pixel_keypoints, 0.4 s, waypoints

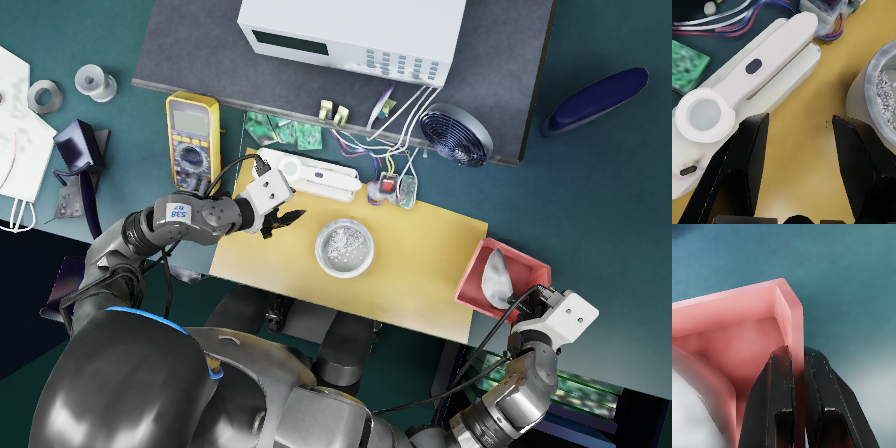R 319 111 747, 35 -56 75, 80 59 6, 5. L -69 -37 787, 68 -20 70, 45 87 -20, 36. Camera 876, -9 -9 -99

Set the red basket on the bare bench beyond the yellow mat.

R716708516721627514729640513 L420496500484507500472461500
